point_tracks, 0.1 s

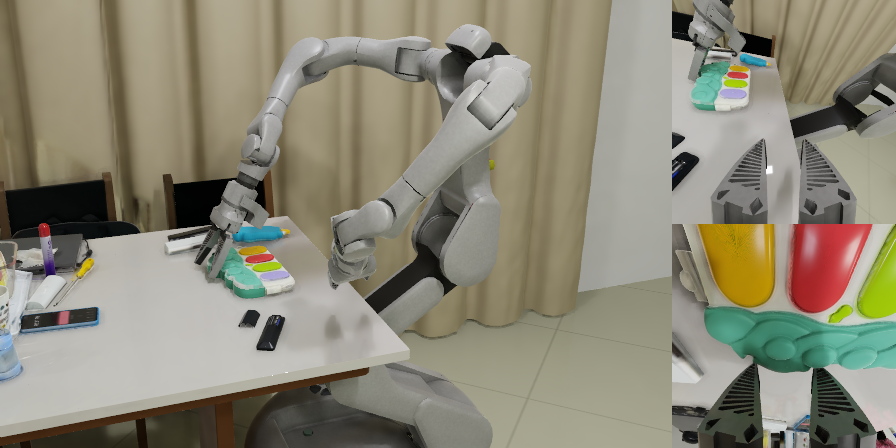R -342 113 2035, -44 89 8, 48 30 -82, 94. L 32 130 1805, 0 33 94, 96 -27 10, 65. Camera 827, 0 -94 -34
0: (225.7, 226.0, 2.026)
1: (198.9, 259.4, 2.082)
2: (213.6, 274.6, 1.988)
10: (351.0, 265.3, 1.692)
11: (367.2, 274.7, 1.809)
12: (332.5, 285.0, 1.801)

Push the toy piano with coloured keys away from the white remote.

0: (222.1, 224.4, 2.016)
1: (198.7, 259.0, 2.079)
2: (213.6, 274.4, 1.984)
10: (350.9, 265.3, 1.692)
11: (367.3, 274.7, 1.809)
12: (332.3, 285.1, 1.801)
